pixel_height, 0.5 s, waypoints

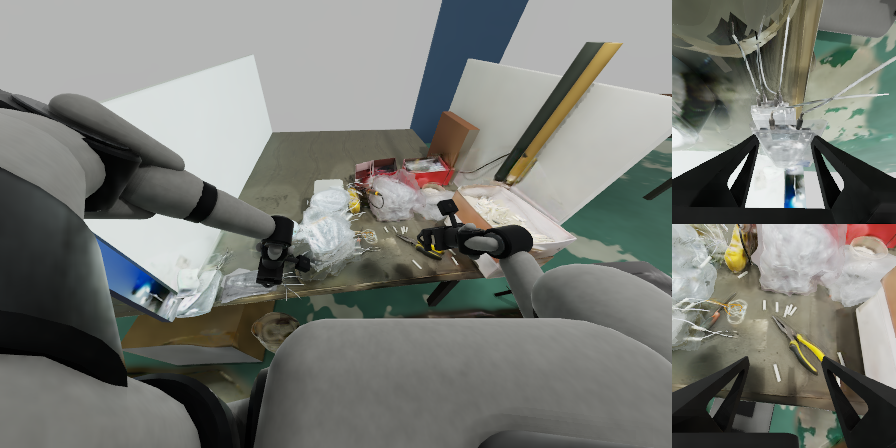R 317 483 411, -14 72 68, 98 0 21, 89. L -217 540 297, -34 94 -3, 10 1 -100, 62. Base. Camera 629, -1 72 70, 100 1 0

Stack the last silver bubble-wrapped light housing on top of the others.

R432236146500499501500 L263273072500498500459
